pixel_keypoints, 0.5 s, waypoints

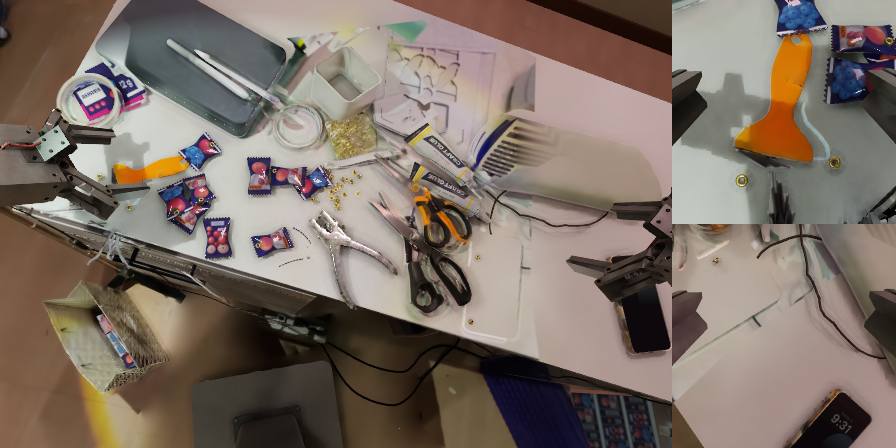R 343 17 548, -22 -7 97, 68 -73 10, 83. L -295 -87 587, 40 -14 91, 57 81 -12, 82. Camera 640, 16 -26 -95

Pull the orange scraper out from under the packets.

R846535500 L211412503315451503280371502
